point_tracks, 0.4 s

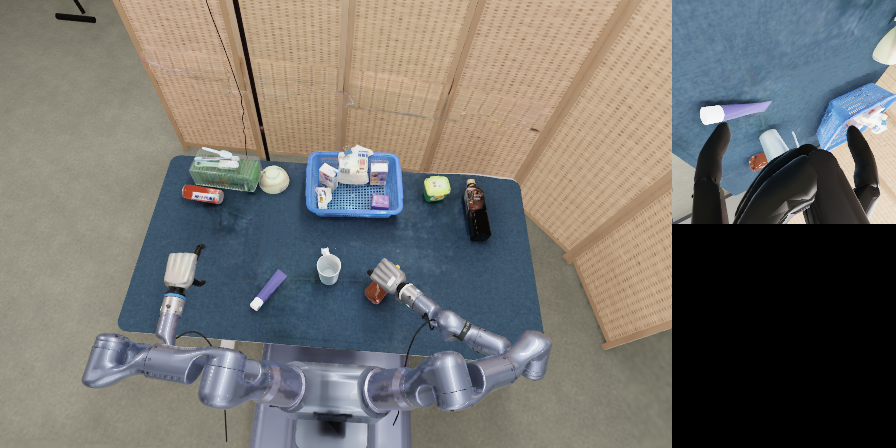R 166 188 1351, -4 48 88, -81 -53 25, 90, tips -37 79 130, -49 152 135, -46 76 90, -56 72 72, -63 75 51. L -414 129 1262, 55 1 84, 0 -100 1, 96, tips 30 74 132, 43 155 136, 39 78 82, 46 79 64, 56 80 46. Camera 1359, 2 -47 -88
0: (392.0, 266.7, 1.245)
1: (400.1, 290.0, 1.337)
2: (372.4, 271.3, 1.364)
3: (-0.037, 0.079, 0.130)
4: (-0.049, 0.152, 0.135)
5: (-0.046, 0.076, 0.090)
6: (-0.056, 0.072, 0.072)
7: (-0.063, 0.075, 0.051)
10: (168.0, 268.8, 1.162)
11: (202.7, 246.9, 1.263)
12: (202.4, 284.3, 1.262)
13: (0.030, 0.074, 0.132)
14: (0.043, 0.155, 0.136)
15: (0.039, 0.078, 0.082)
16: (0.046, 0.079, 0.064)
17: (0.056, 0.080, 0.046)

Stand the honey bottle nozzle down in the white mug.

0: (388.1, 271.9, 1.238)
1: (398.7, 294.2, 1.331)
2: (369.1, 274.2, 1.361)
3: (-0.037, 0.079, 0.129)
4: (-0.049, 0.151, 0.135)
10: (168.0, 268.8, 1.162)
11: (202.7, 247.0, 1.263)
12: (202.4, 284.2, 1.262)
14: (0.043, 0.155, 0.135)
